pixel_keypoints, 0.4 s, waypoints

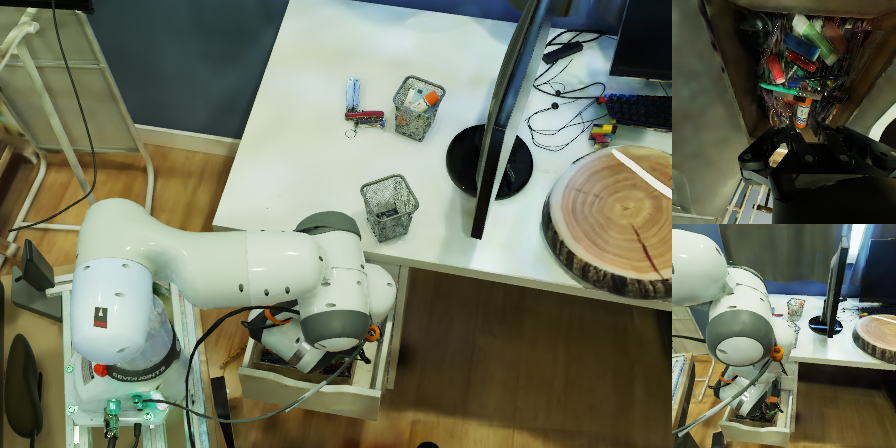R -91 264 1937, -29 33 90, -13 92 -38, 33. Camera 1476, 0 -56 -83

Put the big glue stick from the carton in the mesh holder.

R474666524462667523456703520
